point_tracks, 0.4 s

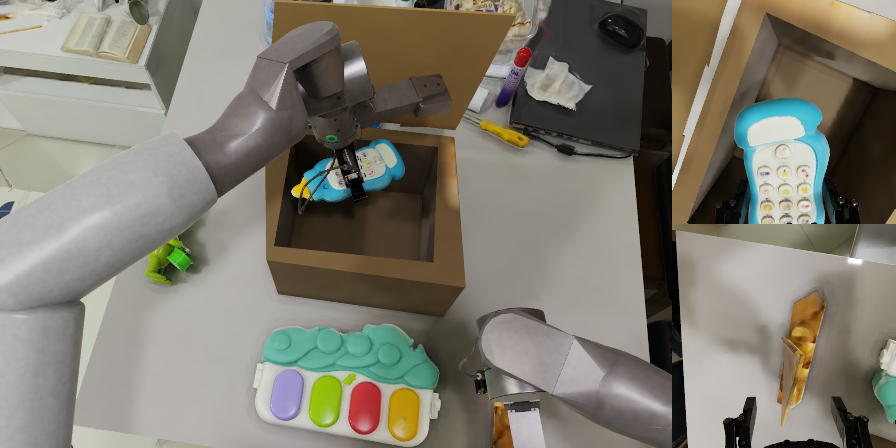R 253 224 764, 31 37 88, -95 14 27, 70. L 21 -75 819, 13 31 94, 31 89 -34, 67. Camera 927, 0 -40 -92
0: (516.0, 374.4, 0.659)
1: (552.0, 383.4, 0.752)
2: (484.6, 387.5, 0.776)
10: (339.7, 136.0, 0.706)
11: (359.4, 198.9, 0.804)
12: (340.8, 148.9, 0.834)

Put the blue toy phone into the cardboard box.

10: (337.5, 165.5, 0.777)
11: (352.0, 209.6, 0.881)
12: (342.9, 184.6, 0.897)
